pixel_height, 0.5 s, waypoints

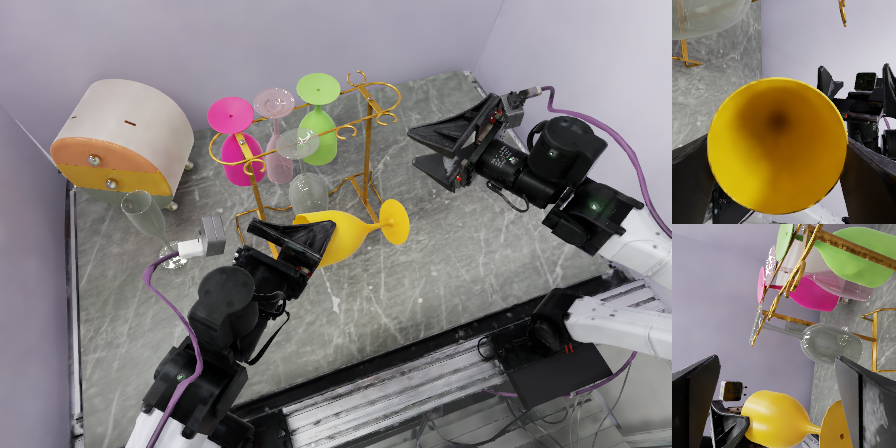R 130 484 430, -76 3 65, 24 94 23, 91. L -31 534 291, 33 17 93, 33 -94 6, 82. Camera 833, 0 86 51, 100 0 0

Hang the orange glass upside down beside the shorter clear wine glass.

R411151337480508521501 L308229328506494471459
